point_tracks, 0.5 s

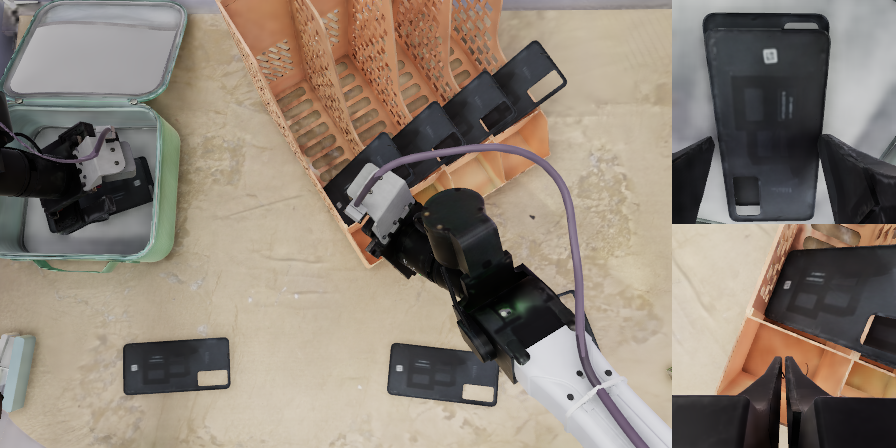R 56 5 621, -59 -36 72, 59 -80 8, 2. L -368 -50 707, 37 -1 93, 34 93 -13, 76. Camera 713, -2 -13 -99
0: (444.6, 265.5, 0.534)
1: (372.6, 234.3, 0.620)
2: (382.3, 221.2, 0.622)
10: (18.7, 186.2, 0.595)
11: (106.2, 220.3, 0.701)
12: (89.2, 162.9, 0.713)

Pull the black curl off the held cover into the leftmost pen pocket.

0: (444.6, 265.5, 0.534)
1: (373.1, 233.7, 0.620)
2: (381.8, 221.8, 0.622)
10: (21.9, 183.8, 0.596)
11: (110.1, 211.8, 0.700)
12: (95.7, 163.7, 0.710)
